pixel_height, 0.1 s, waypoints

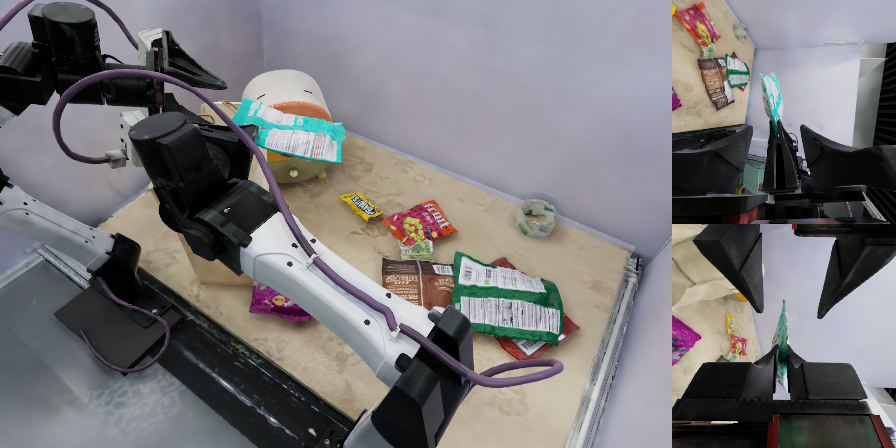R -126 373 518, -1 13 99, 25 -96 13, 11. L -175 354 561, 94 23 27, 25 -97 -1, 73. Camera 819, 0 73 68, 100 0 0

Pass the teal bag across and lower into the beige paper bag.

R246134446501500500494 L215106465499500500499
